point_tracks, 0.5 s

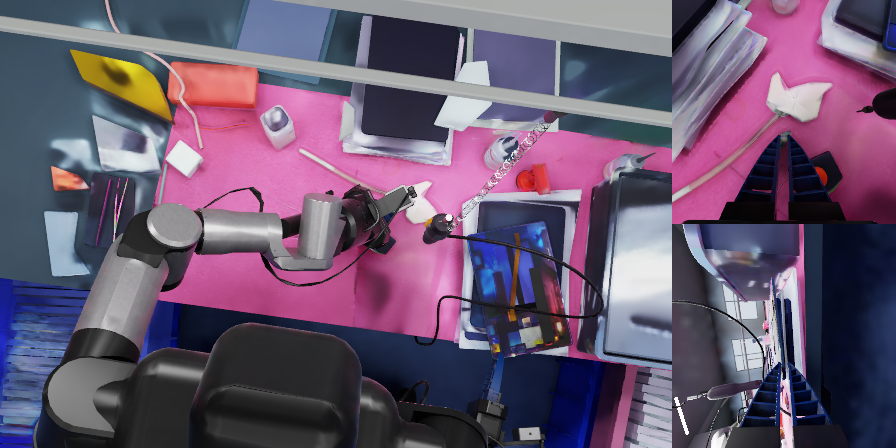R 307 260 1352, 31 -89 33, -7 33 94, 10. L 100 -25 1422, 48 -15 86, 47 87 -11, 10. Camera 1417, 0 -14 -99
0: (481.6, 422.5, 1.312)
1: (499.3, 359.4, 1.338)
2: (494.9, 361.7, 1.366)
10: (359.0, 220.0, 1.319)
11: (389.6, 218.1, 1.421)
12: (382.5, 205.0, 1.424)

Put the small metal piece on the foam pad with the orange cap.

0: (483.1, 416.9, 1.308)
1: (500.4, 354.0, 1.337)
2: (497.1, 355.9, 1.358)
10: (359.5, 221.7, 1.319)
11: (389.0, 217.9, 1.422)
12: (384.3, 209.2, 1.424)
